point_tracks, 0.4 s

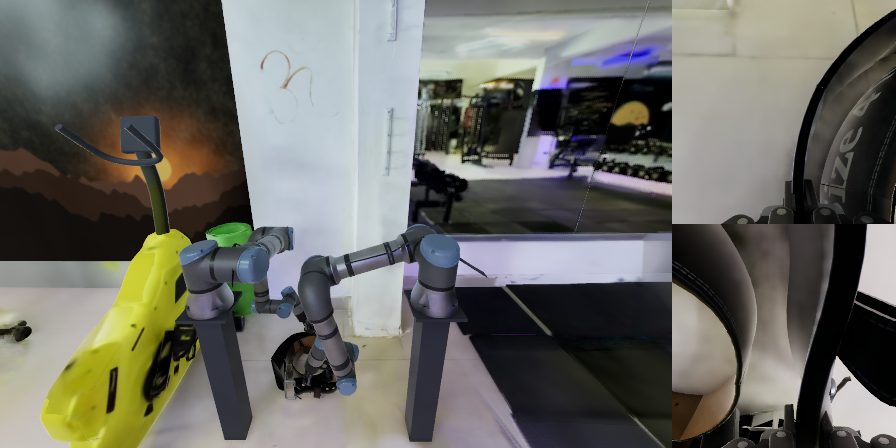R -148 743 1216, -34 83 43, -3 45 -89, 18. L -128 646 1519, 48 85 20, -5 25 -97, 9. Camera 1212, -2 -94 -34
0: (312.4, 365.6, 1.164)
1: (305.4, 376.7, 1.233)
2: (304.3, 384.6, 1.199)
10: (304.2, 317.1, 1.495)
11: (314.1, 334.6, 1.505)
12: (314.7, 331.3, 1.533)

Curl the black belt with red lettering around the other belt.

0: (310.7, 365.4, 1.164)
1: (303.6, 378.3, 1.226)
2: (302.9, 382.5, 1.208)
10: (304.1, 317.1, 1.495)
11: (314.1, 334.1, 1.510)
12: (314.6, 331.8, 1.529)
